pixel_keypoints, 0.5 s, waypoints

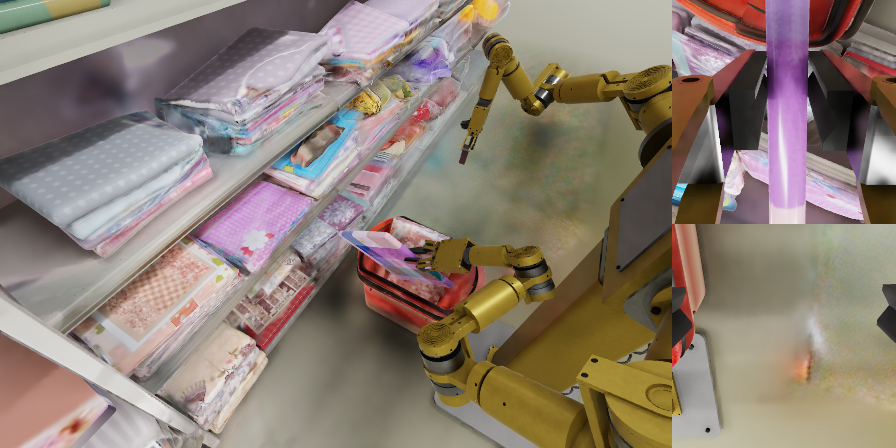R 499 -257 1250, 2 67 75, 54 -64 55, 91. L 236 100 1023, -45 9 89, -41 87 -29, 20. Camera 1337, 0 -67 -74

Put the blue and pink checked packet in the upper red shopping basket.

L612587569580576557584570552
